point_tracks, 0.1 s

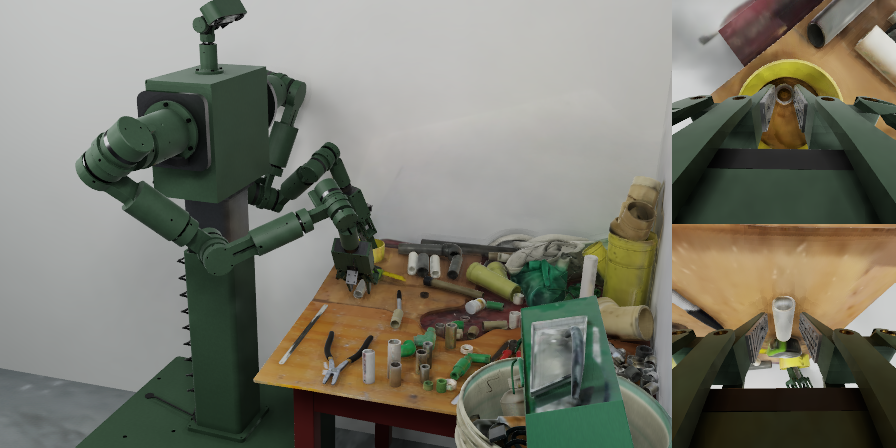R 63 166 2023, 12 52 85, -97 -12 21, 40. L 102 67 2292, 35 78 53, 57 27 -77, 23. Camera 871, 0 -94 -34
0: (355.2, 265.3, 1.921)
1: (371.0, 288.3, 2.017)
2: (348.9, 285.2, 2.029)
10: (356.9, 215.0, 2.229)
11: (374.5, 248.4, 2.276)
12: (365.9, 244.2, 2.309)

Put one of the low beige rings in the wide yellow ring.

0: (355.2, 266.8, 1.925)
1: (371.3, 289.7, 2.020)
2: (348.4, 286.6, 2.033)
10: (356.7, 216.9, 2.232)
11: (373.6, 249.9, 2.282)
12: (366.3, 246.3, 2.309)
